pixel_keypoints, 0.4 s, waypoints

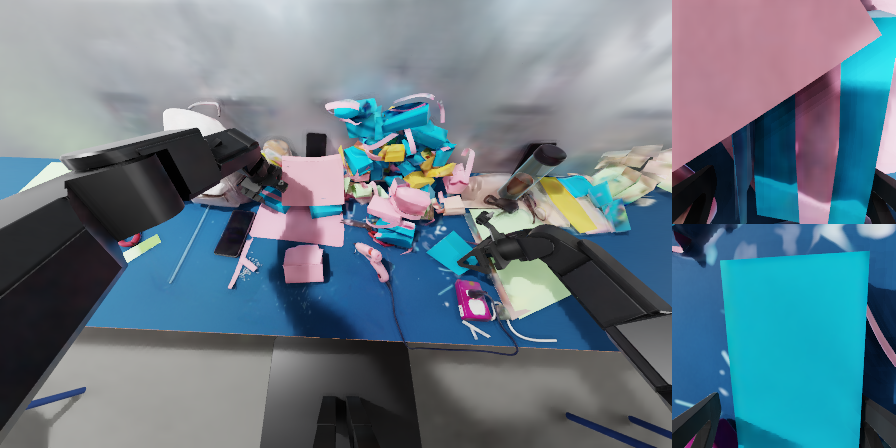R 376 95 597, -45 35 82, 78 -29 55, 79. L -227 -111 721, 10 40 91, -48 82 -31, 85. Base. Camera 602, 0 -50 -87

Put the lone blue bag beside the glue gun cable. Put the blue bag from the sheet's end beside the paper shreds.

R680534501625559505638541497 L418420502425469503441437500 B500500500
